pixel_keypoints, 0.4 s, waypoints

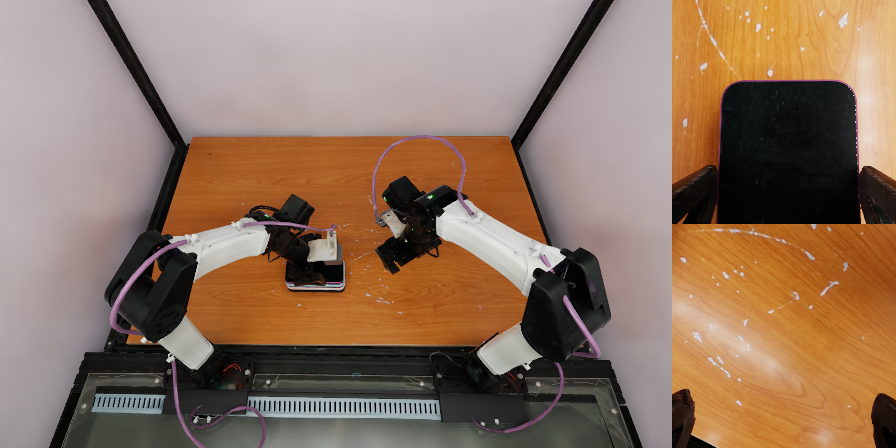R 160 77 816, -6 43 90, 84 -47 28, 87. L -38 113 865, 51 47 72, 0 84 -54, 71. Camera 857, -2 -52 -85

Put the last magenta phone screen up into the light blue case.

R580518500547565499584530501 L457537499485594495486540503
